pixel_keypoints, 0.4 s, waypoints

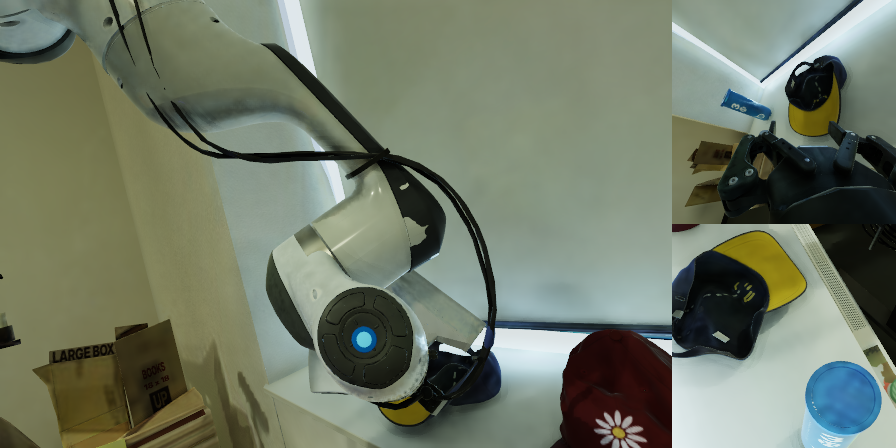R 95 219 577, 22 40 89, 71 56 -43, 88. Camera 344, -25 -97 2

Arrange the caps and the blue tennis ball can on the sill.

R578786404565725428610837411
